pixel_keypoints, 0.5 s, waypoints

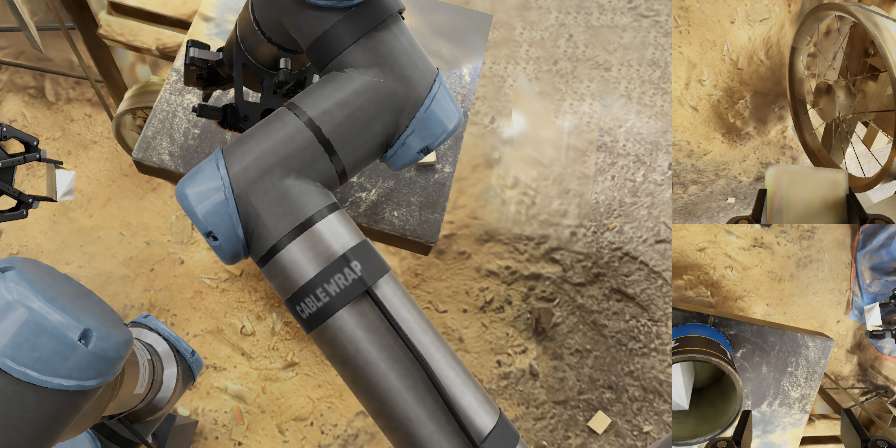R -114 -143 746, -37 15 92, -93 -13 -35, 63. L -424 -65 982, 57 6 82, 17 -98 -4, 52. Camera 1586, 4 -25 -97

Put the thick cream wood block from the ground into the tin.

R428251500433322499366302501 L159443448246440450244473446
